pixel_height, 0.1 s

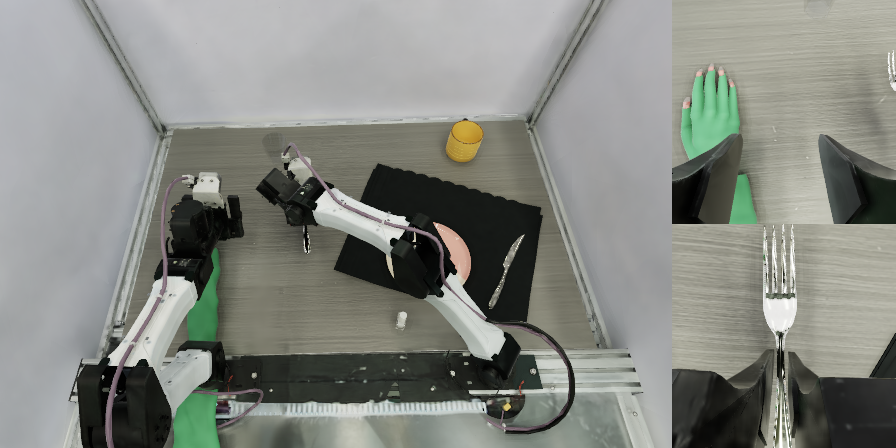R -105 872 536, -5 77 64, 99 -2 11, 8. L -280 788 493, 4 39 92, 100 0 -4, 60. Camera 945, -2 86 50, 100 3 0

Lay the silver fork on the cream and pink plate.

R322217080501500502492 L224212157500500500501
